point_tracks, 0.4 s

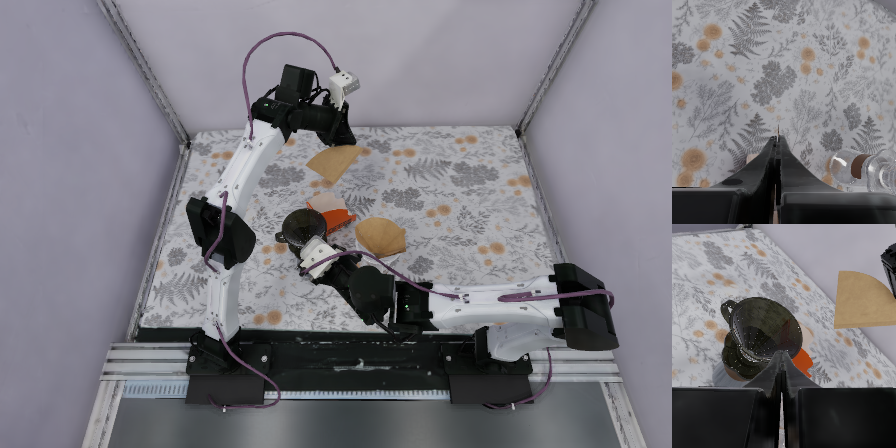R -30 40 742, -61 -63 48, 66 -74 -12, 0. L 39 -204 875, 85 -1 53, 42 63 -65, 0. Camera 947, -4 -50 -86
0: (359.3, 285.7, 0.685)
1: (317.7, 247.2, 0.743)
2: (324.2, 239.9, 0.741)
10: (307.7, 132.2, 0.811)
11: (354.3, 140.3, 0.868)
12: (350.5, 136.3, 0.881)

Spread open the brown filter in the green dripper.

0: (303.8, 258.4, 0.706)
1: (270.9, 207.2, 0.723)
2: (279.7, 202.2, 0.723)
10: (256.6, 120.3, 0.732)
11: (315.7, 115.5, 0.759)
12: (313.0, 115.4, 0.777)
